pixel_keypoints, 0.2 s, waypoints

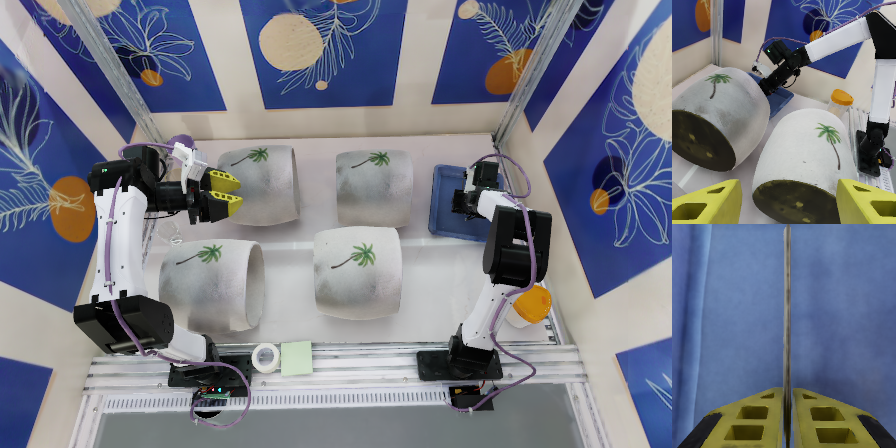R 382 -59 1120, 6 -1 100, 99 15 -6, 4. L -198 -61 738, 96 -8 27, 25 68 -69, 46. Camera 988, -2 -50 -86

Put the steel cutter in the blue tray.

R639475514626478512631480512 L336460498402474491400442501
